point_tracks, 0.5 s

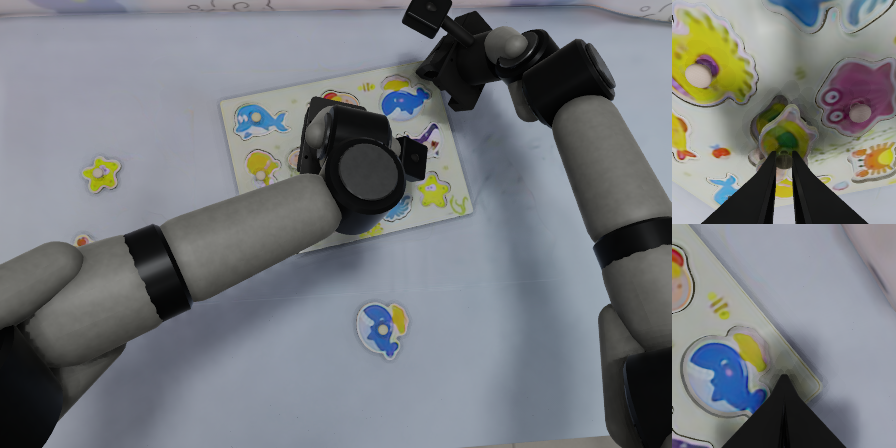R 122 -208 645, -50 -12 86, 45 -88 14, 0. L -22 -75 602, -22 14 97, -13 98 -17, 11. Camera 620, 6 -14 -99
0: (492.7, 56.4, 0.542)
1: (421.1, 79.1, 0.643)
2: (427.3, 67.0, 0.646)
10: (340.4, 136.0, 0.487)
11: (317.4, 177.5, 0.600)
12: (320.7, 154.3, 0.605)

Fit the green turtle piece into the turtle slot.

0: (492.7, 56.4, 0.542)
1: (421.2, 78.9, 0.643)
2: (427.4, 66.8, 0.646)
10: (341.1, 137.7, 0.497)
11: (318.2, 174.1, 0.611)
12: (320.6, 156.6, 0.614)
